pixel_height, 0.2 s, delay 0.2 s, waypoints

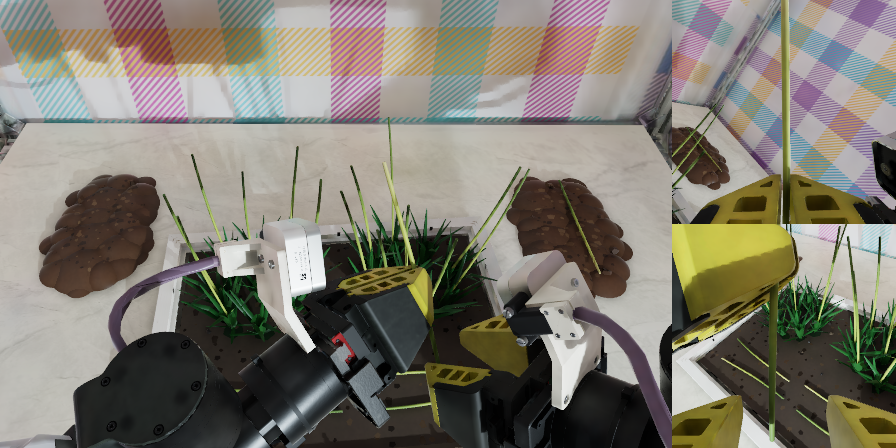R 89 361 199, -68 39 62, 71 12 69, 39. L 55 310 232, 76 -18 63, 44 -58 -69, 4. Camera 585, 0 73 68, 100 0 0

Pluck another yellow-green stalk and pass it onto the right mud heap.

R437347221500501498501 L401269275501492501497
